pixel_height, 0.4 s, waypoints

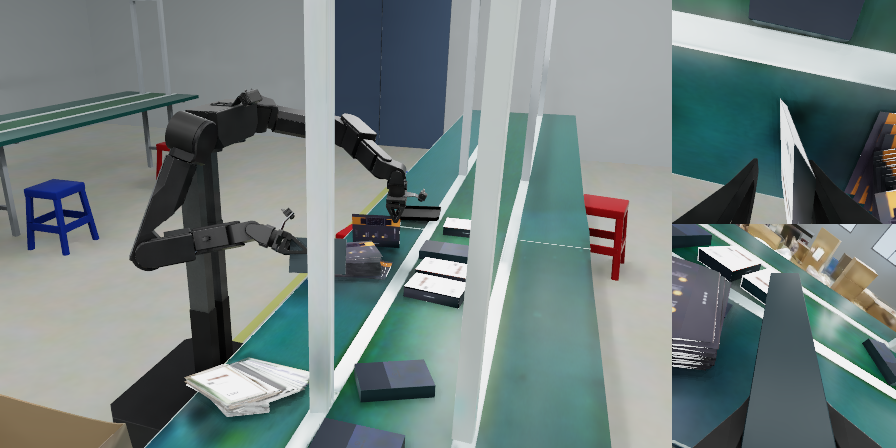R -97 698 1674, 93 31 -20, -4 -45 -89, 30. L 215 705 2001, 1 100 9, -18 9 -98, 38. Camera 832, 0 34 94, 100 0 0

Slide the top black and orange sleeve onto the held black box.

R304251134500500500470 L389223098481498503502
